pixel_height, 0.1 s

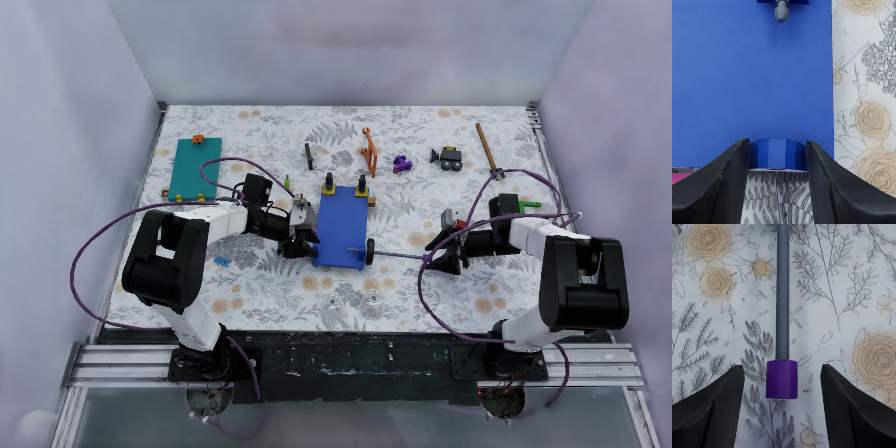R 210 878 425, -92 39 10, 11 1 99, 43. L -56 881 453, 90 42 -7, -7 -1 -100, 31. Camera 937, -1 86 50, 100 1 0

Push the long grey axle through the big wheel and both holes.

R430256059500500500457 L315246056500500500469
